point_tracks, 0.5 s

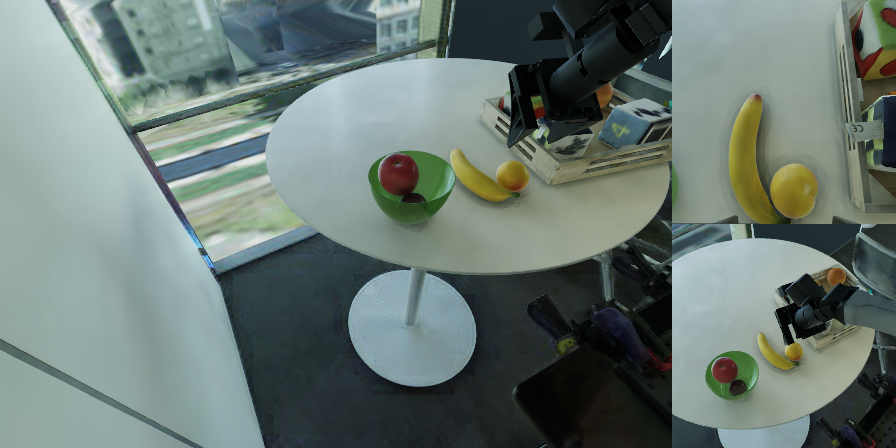R 338 -144 564, -10 18 98, 98 -12 13, 74. Camera 457, -9 -69 -72
0: (593.8, 102.6, 0.446)
1: (507.7, 142.7, 0.558)
2: (557.4, 137.7, 0.570)

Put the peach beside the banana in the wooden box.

0: (582.2, 113.8, 0.461)
1: (502.7, 146.6, 0.577)
2: (554.5, 148.4, 0.582)
